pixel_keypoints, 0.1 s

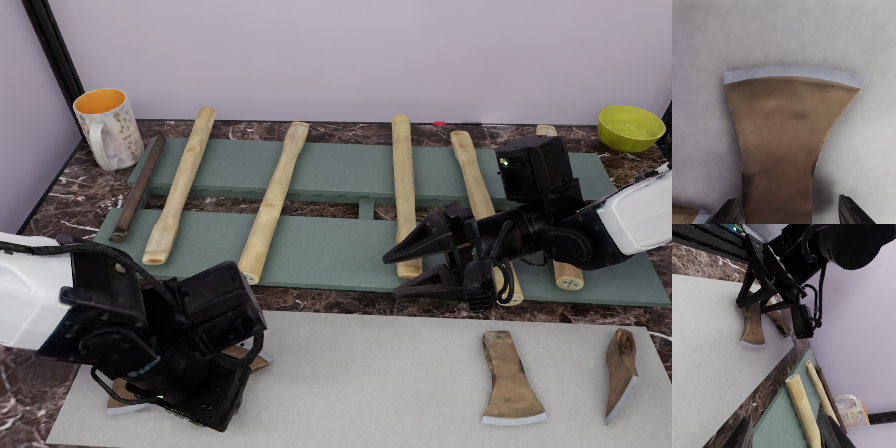R 73 57 568, -94 33 -2, -30 -90 -33, 43. L -143 195 569, 10 52 85, 93 25 -26, 59. Camera 562, -1 -71 -70

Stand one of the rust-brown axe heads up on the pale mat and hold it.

R663525502572609500558543503 L332717507400776507344743505
